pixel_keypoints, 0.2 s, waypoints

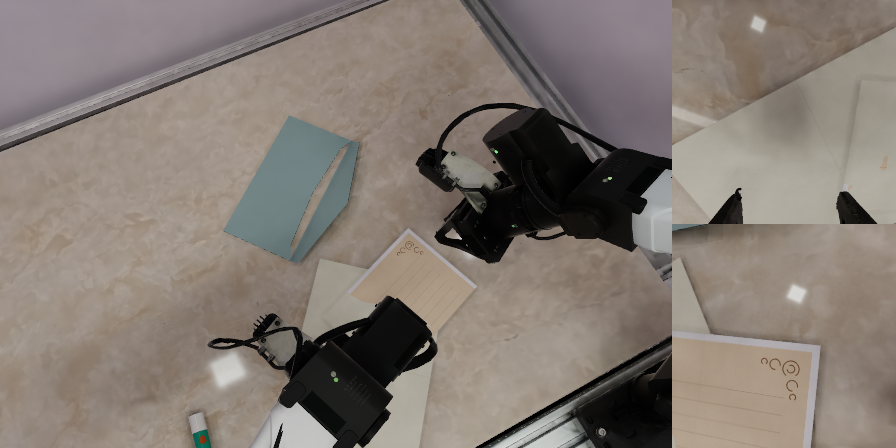R 149 7 722, -51 20 84, 58 -64 50, 26. L -9 191 676, -9 19 98, 63 -75 20, 54. Camera 766, 1 -36 -93

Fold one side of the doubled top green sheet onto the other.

R695493515620553513632509514 L502745500514694501473770500
